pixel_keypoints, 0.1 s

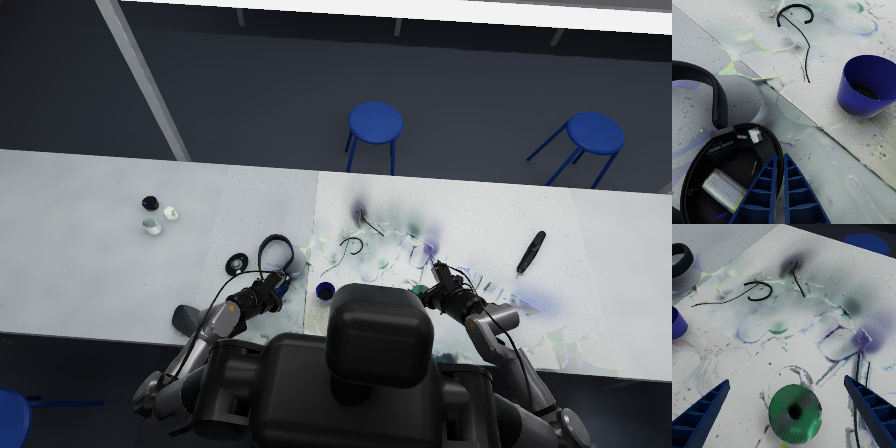R 271 182 1223, -40 -23 89, 85 -45 27, 101. L -171 216 1332, 56 -18 81, 69 64 -34, 6. Camera 1309, 2 -49 -87

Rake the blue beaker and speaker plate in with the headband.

R613611500571604499604573501 L426615511453600511450595509
